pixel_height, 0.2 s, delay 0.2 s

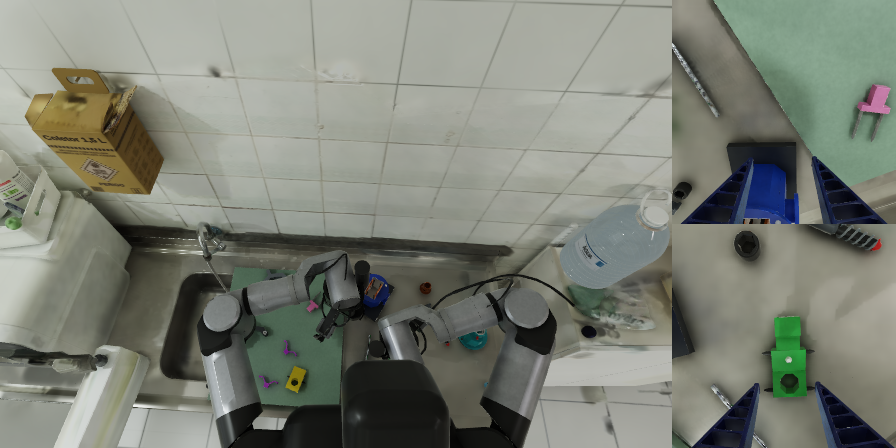R 168 1100 196, 18 97 18, 70 1 -72, 48. L 11 1064 293, 2 100 -4, -84 3 54, 51. Camera 1170, -1 88 48, 100 1 0

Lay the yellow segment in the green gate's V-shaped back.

R404342080500500500501 L338317102495498505501
